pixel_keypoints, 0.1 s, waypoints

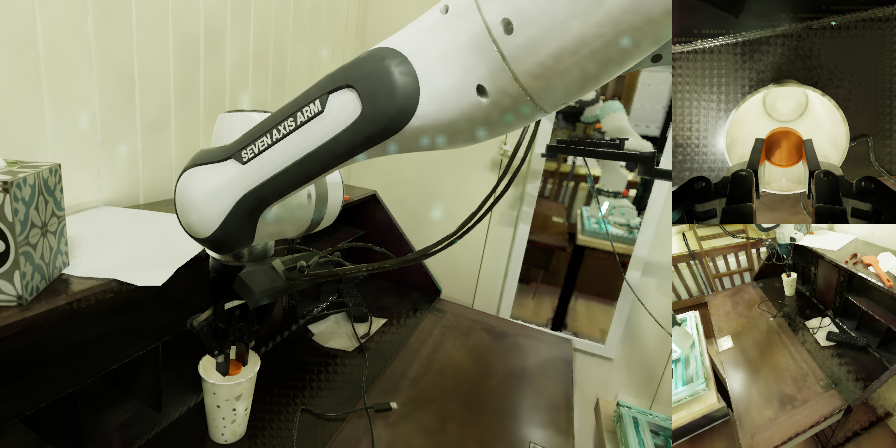R -148 195 594, -13 95 29, 61 -15 78, 30. Camera 495, 10 -95 -28

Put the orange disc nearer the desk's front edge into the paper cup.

R399611525390725546401715506
